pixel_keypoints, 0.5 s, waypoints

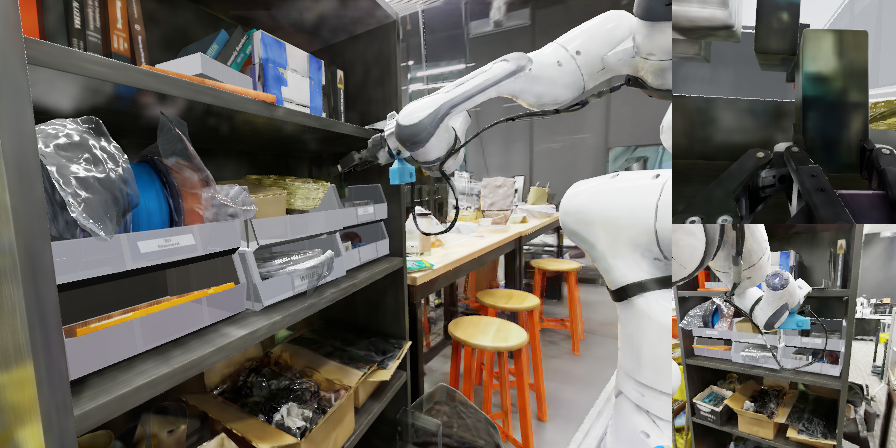R 10 -144 881, -79 32 52, -50 14 -85, 36. Camera 624, -5 -99 -11

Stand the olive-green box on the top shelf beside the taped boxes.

R597349325559389356554388394
